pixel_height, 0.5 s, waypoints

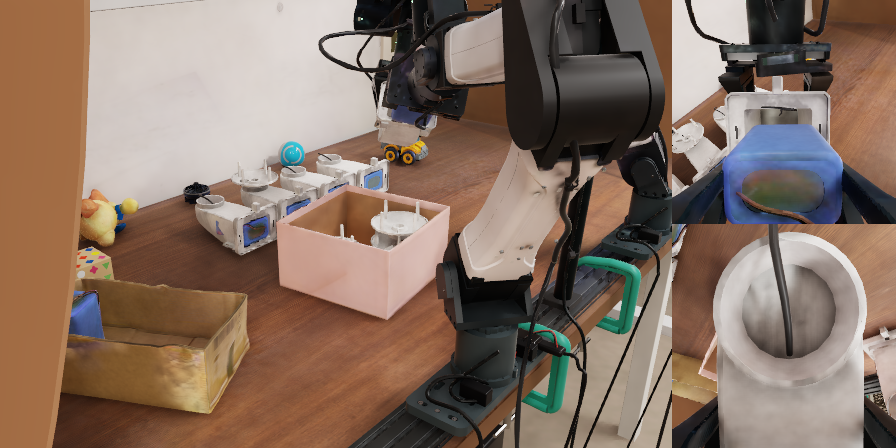R 99 288 1062, -18 90 -39, 98 18 -3, 63. L 114 218 955, -4 36 93, 98 19 -3, 57. Camera 480, 0 40 92, 100 1 0

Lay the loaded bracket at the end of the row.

R400124193500500500459 L416090267502499500459
